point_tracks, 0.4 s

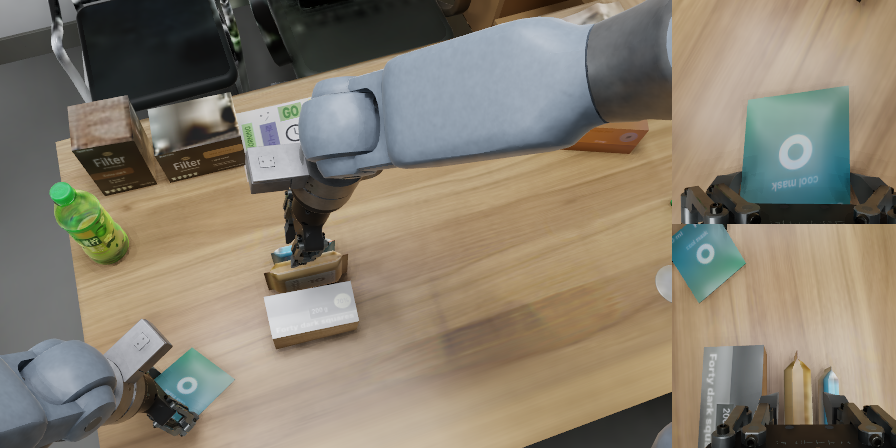R -62 40 830, -24 46 85, -22 -88 42, 36. L -237 256 868, 13 31 94, 72 62 -30, 88. Camera 899, 0 -43 -90
0: (309.3, 211.8, 0.727)
1: (295.9, 270.4, 0.818)
2: (288.5, 234.9, 0.841)
10: (141.6, 393.3, 0.755)
11: (200.6, 422.0, 0.852)
12: (154.3, 370.5, 0.884)

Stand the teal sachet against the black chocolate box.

0: (312.7, 211.3, 0.721)
1: (288.4, 270.7, 0.806)
2: (286.6, 237.4, 0.832)
10: (133.5, 386.5, 0.726)
11: (194.6, 412.9, 0.825)
12: (150.6, 367.0, 0.854)
